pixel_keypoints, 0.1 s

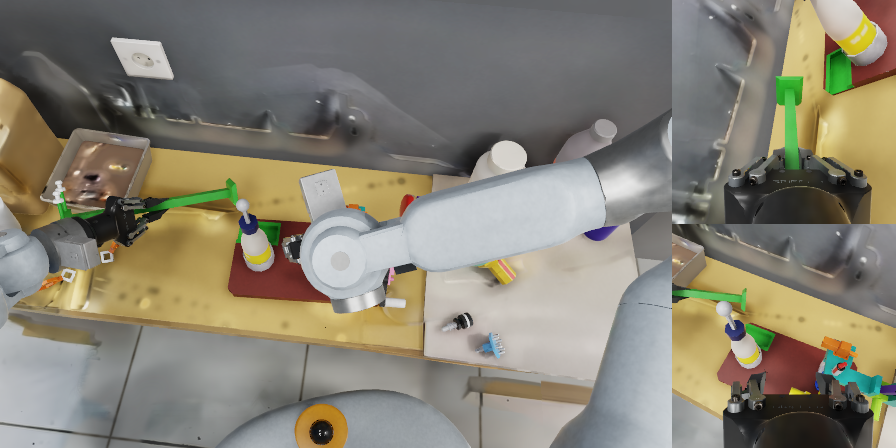R -36 23 842, -17 -2 99, 95 -28 15, 60. L -330 -38 1018, 52 -33 79, 6 94 35, 16. Camera 991, 0 -46 -89

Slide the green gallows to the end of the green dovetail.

R488527500453533500502510501 L277493492331470488331455492
